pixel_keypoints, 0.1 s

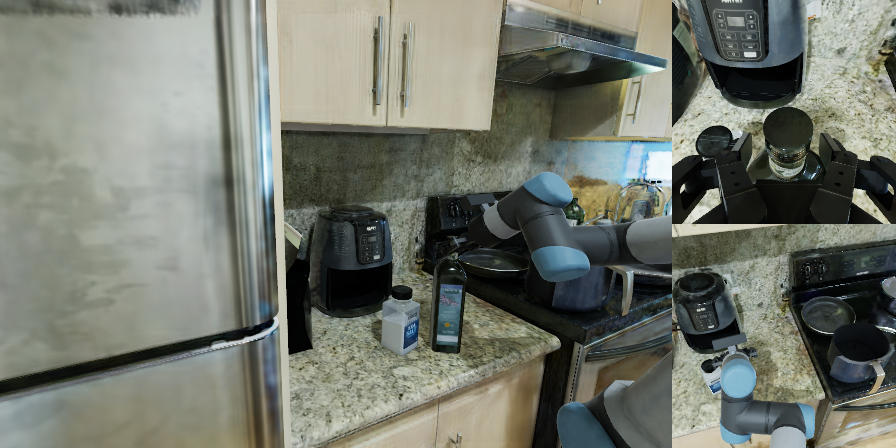R 292 75 829, -38 49 79, 87 -11 48, 59. Camera 516, 0 -98 -22

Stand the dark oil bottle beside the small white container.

R660499460610538462635530468
